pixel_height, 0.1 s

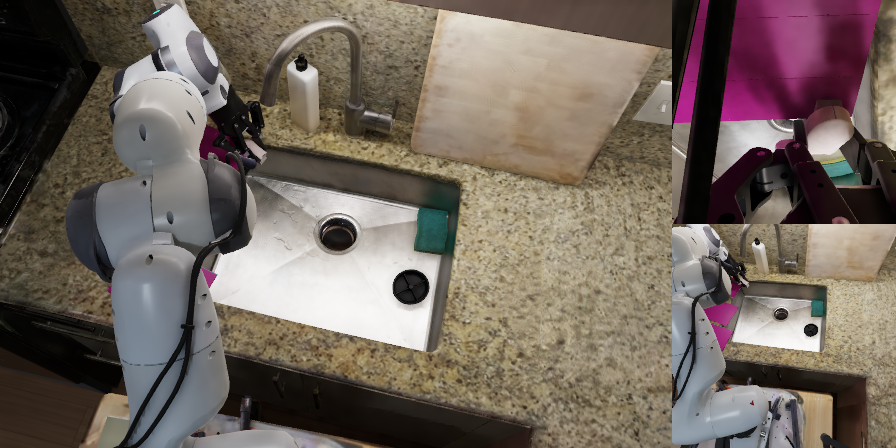R -175 988 689, 40 88 -24, 52 0 85, 27. Camera 1023, 0 89 46, 100 0 0

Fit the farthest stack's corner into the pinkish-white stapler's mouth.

R254150039499495500473
